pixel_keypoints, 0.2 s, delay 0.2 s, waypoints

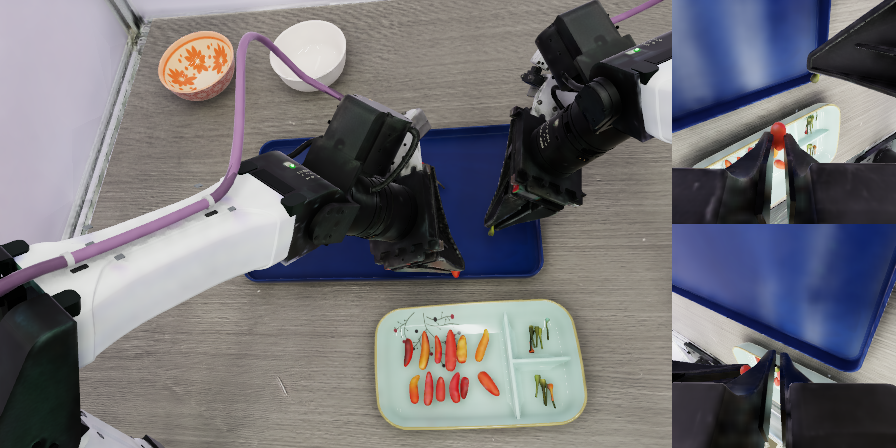R 180 -11 693, -37 34 87, 91 30 27, 4. L 123 36 674, 70 13 71, 71 -22 -66, 9. Camera 704, -20 -45 -87

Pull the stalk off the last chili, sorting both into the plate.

R758514416677560441694566438 L581602442638628475616631465
